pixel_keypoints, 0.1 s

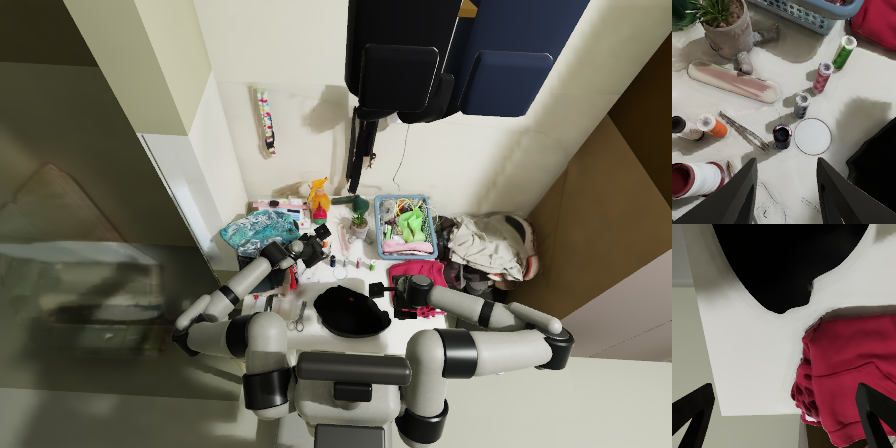R 201 249 1131, -3 57 82, 4 -82 57, 89. L -43 95 1237, 59 12 80, 50 72 -48, 37. Camera 1215, 3 -57 -82

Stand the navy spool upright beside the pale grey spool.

L464539500492554498482532502
